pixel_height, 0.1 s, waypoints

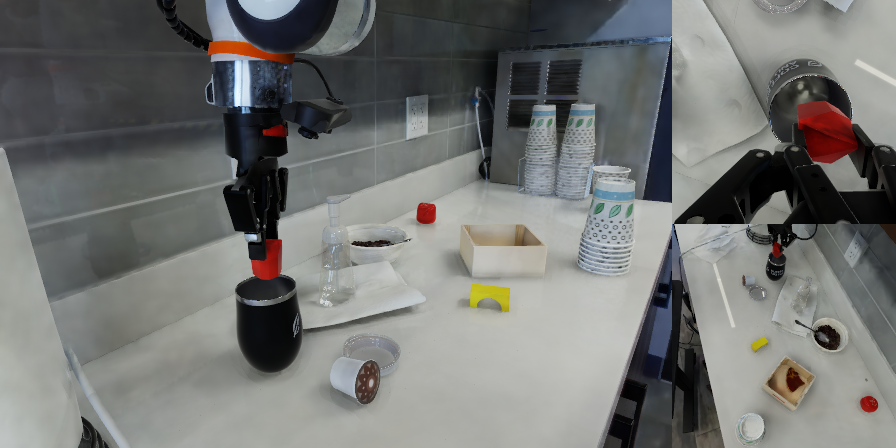R -98 194 520, -2 100 -1, -24 -2 -97, 36. Camera 368, -1 31 95, 100 4 0

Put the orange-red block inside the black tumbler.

R262246172501501498464
